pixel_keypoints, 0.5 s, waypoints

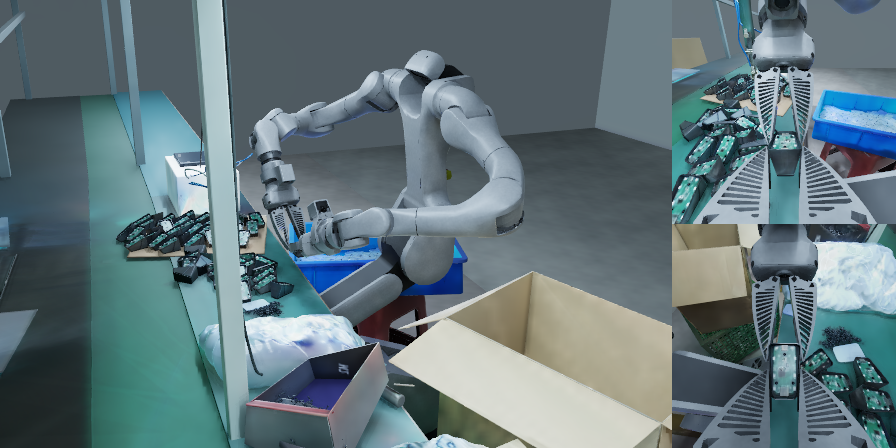R -114 51 1905, 28 92 -28, -90 15 -41, 36. L -96 64 1869, -39 16 91, 90 -15 41, 39. Camera 818, 0 -94 -34

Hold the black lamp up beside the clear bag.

R448469500474523504443532496 L481527500468534496462537504
